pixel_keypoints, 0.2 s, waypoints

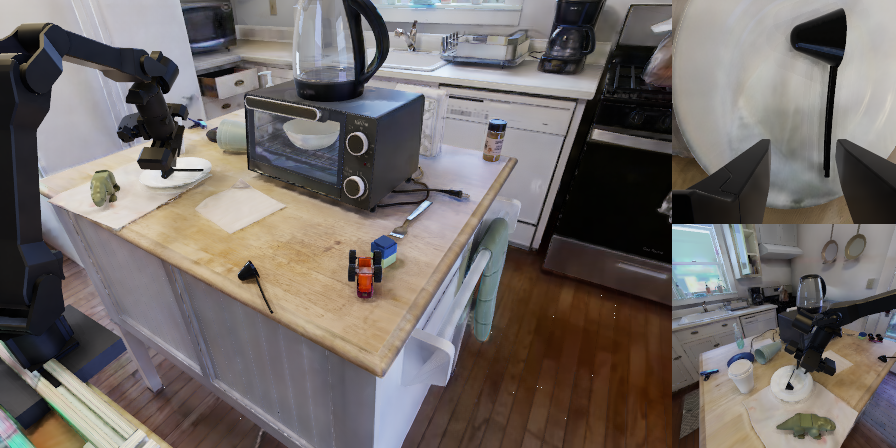R -383 -156 890, -6 56 83, 1 -83 56, 29. Camera 419, -2 -84 -55

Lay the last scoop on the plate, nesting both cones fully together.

R324342495338414492344389497
